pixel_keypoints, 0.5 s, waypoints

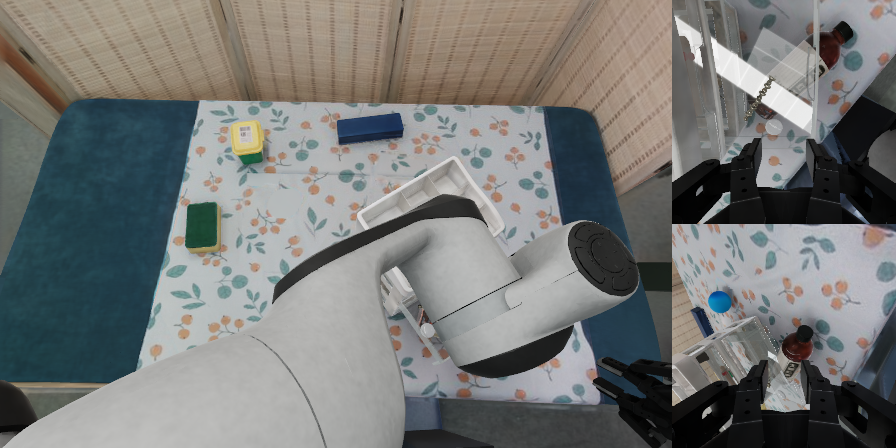R 433 242 623, -49 -24 84, 0 96 28, 30. L 201 160 633, -8 40 91, 51 80 -31, 41. Camera 845, -1 -40 -91

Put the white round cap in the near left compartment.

R862804500775707500769747500 L636639591622685574599636575
